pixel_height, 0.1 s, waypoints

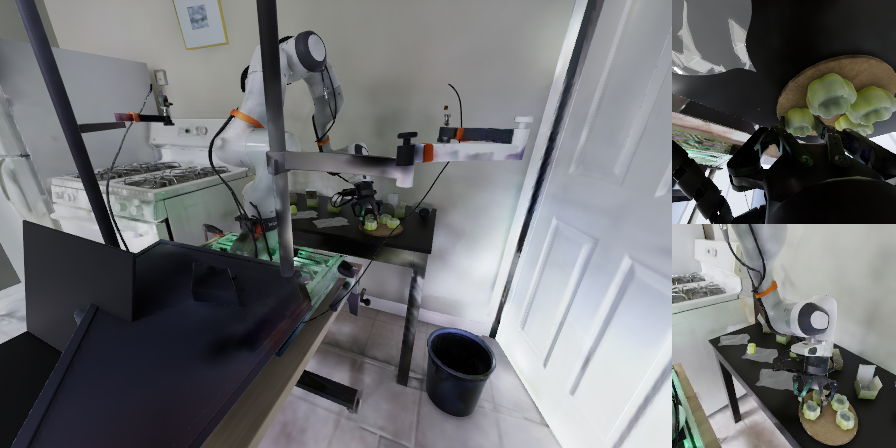R 143 415 1026, 14 86 -49, 96 0 28, 51. Camera 446, 0 38 93, 100 0 0

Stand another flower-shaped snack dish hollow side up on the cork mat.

R369223032502499500460
